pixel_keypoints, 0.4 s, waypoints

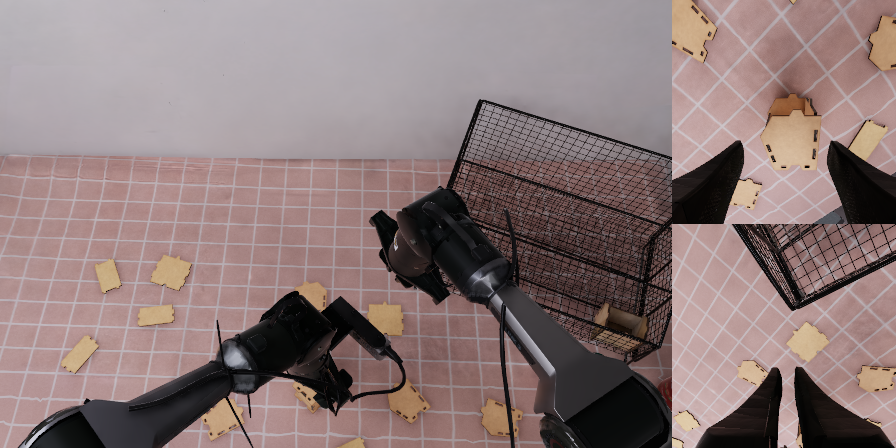R 91 65 856, -9 33 94, 61 76 -21, 12. L -36 213 855, 0 46 89, 71 62 -33, 67. Camera 939, 1 -47 -88

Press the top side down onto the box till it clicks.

R582532500557557500569580501 L467697500480743510462715491
